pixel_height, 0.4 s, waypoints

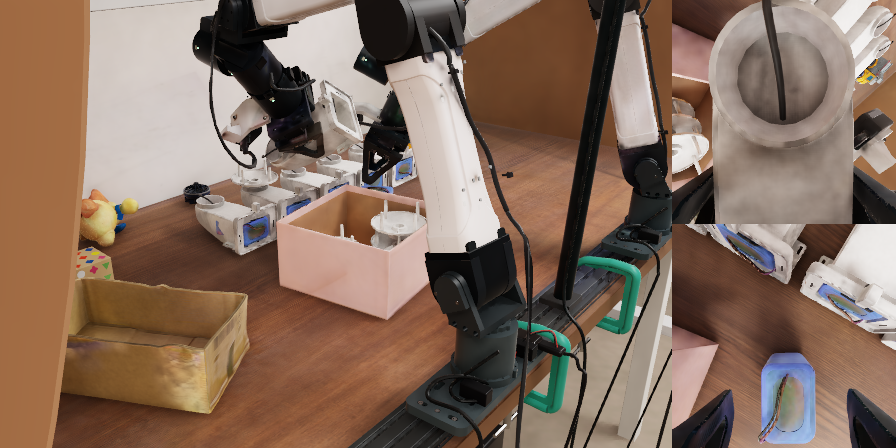R 56 378 1102, -42 90 9, 18 -1 98, 63. L -36 279 979, 41 71 57, -18 -55 82, 63. Camera 480, 0 40 92, 100 1 0

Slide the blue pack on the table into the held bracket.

R376191066497500492499 L313134201500500500459
